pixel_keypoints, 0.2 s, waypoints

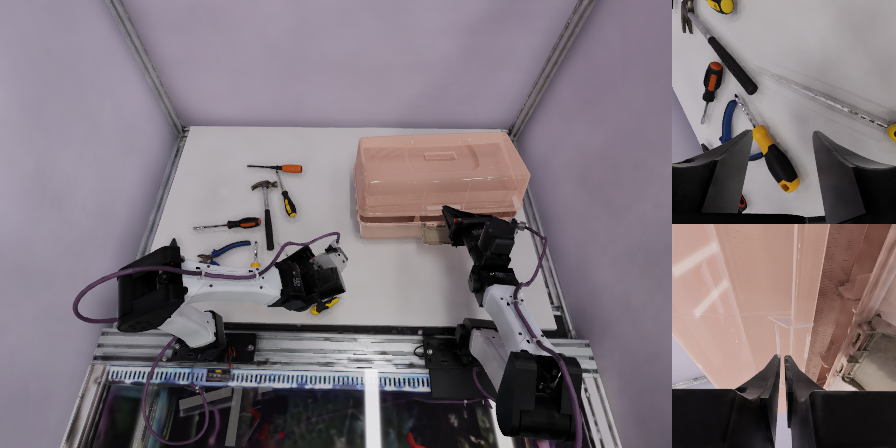R 283 -34 923, -4 -66 75, 3 75 66, 5. L -112 117 946, -4 -29 95, 55 79 27, 57. Camera 944, -1 -52 -85

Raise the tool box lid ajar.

R621562489607511504606520497 L468601488482581488468541479
